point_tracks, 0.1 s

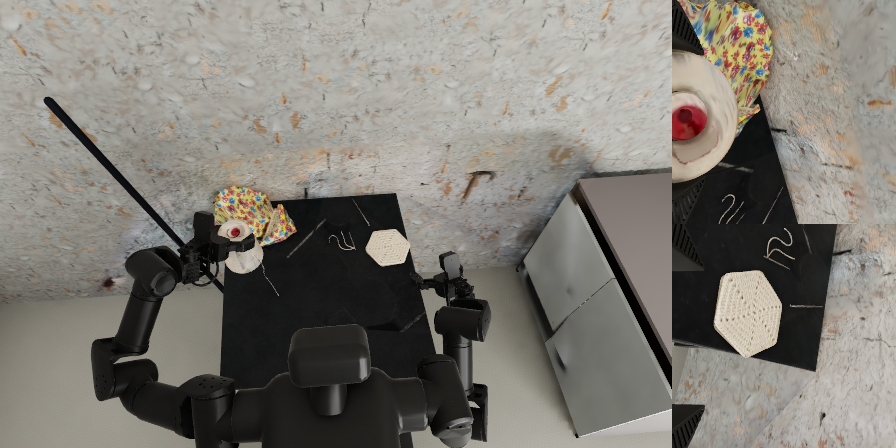R 300 139 1381, -27 -27 92, 94 -30 19, 108. L -303 24 1284, 25 -28 93, 95 24 -18, 100. Camera 1360, -2 -56 -83
0: (444.4, 280.0, 1.270)
1: (408.7, 271.8, 1.369)
2: (443.0, 259.6, 1.393)
10: (218.4, 244.3, 1.172)
11: (256.0, 236.6, 1.273)
12: (220.7, 227.2, 1.295)

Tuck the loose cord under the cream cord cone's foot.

10: (227.2, 250.2, 1.163)
11: (262.0, 241.2, 1.265)
12: (231.2, 233.0, 1.284)
